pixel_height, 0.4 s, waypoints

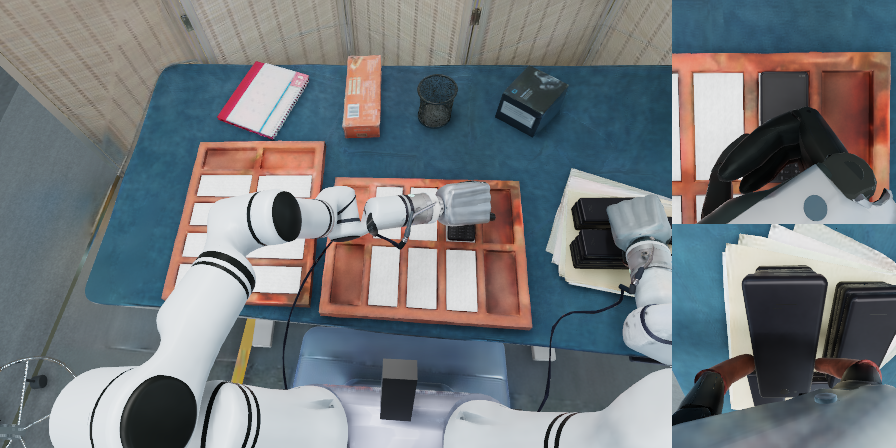R 449 804 325, 22 98 0, 7 -2 100, 54, tips -6 85 130, -14 134 147, -18 83 83, -33 84 73, -48 86 62. L 164 831 422, 4 96 27, 99 -1 -11, 65, tips 12 82 131, 27 137 147, 33 80 94, 46 78 77, 62 74 66. Camera 889, -11 89 44, 99 12 0

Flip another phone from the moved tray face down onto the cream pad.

R626245074498500495478t500500500i500500500 L462215050503501501506t500501499i500500500
